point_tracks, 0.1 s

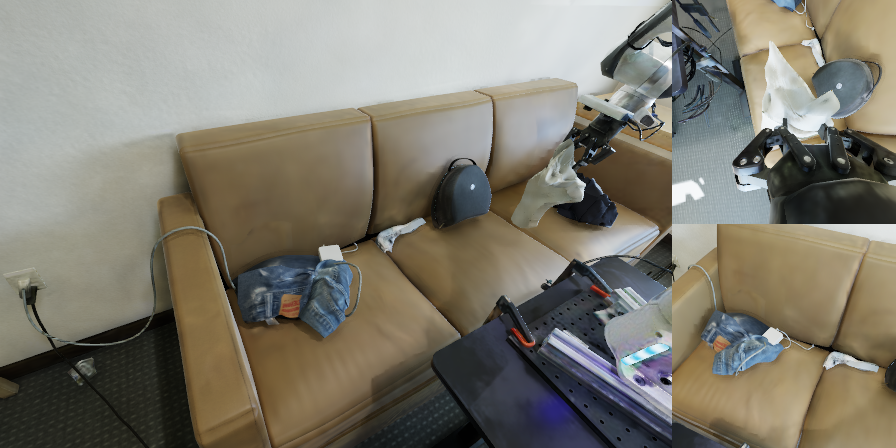R 720 -187 969, -47 72 51, -21 -65 73, 54. Camera 835, 6 -74 -67
0: (602.1, 130.1, 0.908)
1: (576.3, 170.1, 0.943)
2: (558.5, 157.9, 0.996)

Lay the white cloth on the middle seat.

0: (603.7, 127.9, 0.904)
1: (572.0, 164.4, 0.952)
2: (563.9, 158.8, 0.976)
